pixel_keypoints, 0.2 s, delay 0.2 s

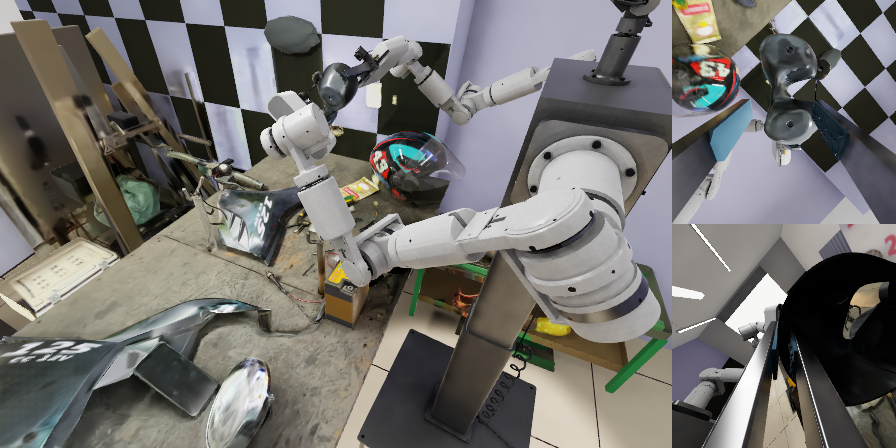R 28 -390 874, -69 49 -54, -48 24 84, 7. L -44 -280 855, 20 -45 87, -69 -70 -20, 60. Camera 696, 0 -79 -62

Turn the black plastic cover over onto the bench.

R539263498512274500509282493 L472350502472318501496356503
